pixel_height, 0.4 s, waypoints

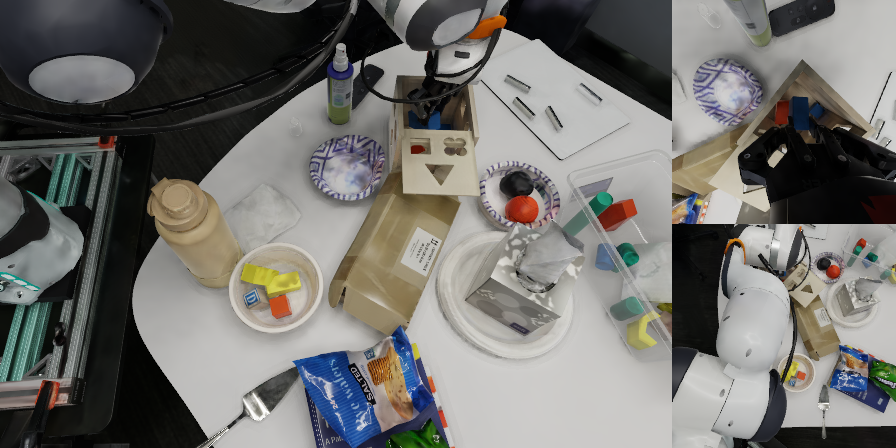R 178 626 542, -3 100 4, 80 0 60, 30. Camera 739, 0 89 45, 100 0 0

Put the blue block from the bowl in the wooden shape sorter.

R433120096495501497481
